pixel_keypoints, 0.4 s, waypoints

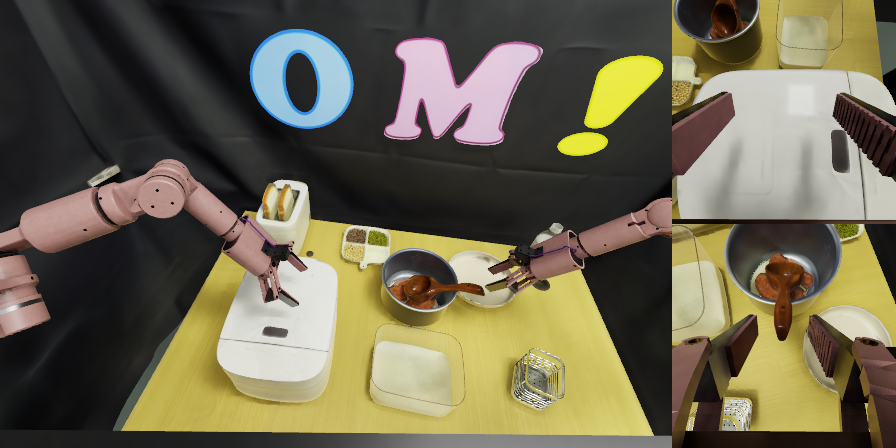R 375 130 764, -48 44 76, 42 -64 64, 47. L -75 134 680, 57 63 53, -13 70 -70, 81. Base. Camera 841, 0 -70 -71

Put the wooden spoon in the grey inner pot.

R709547481657592480661558486 L425545497460627496469564501 B500500500
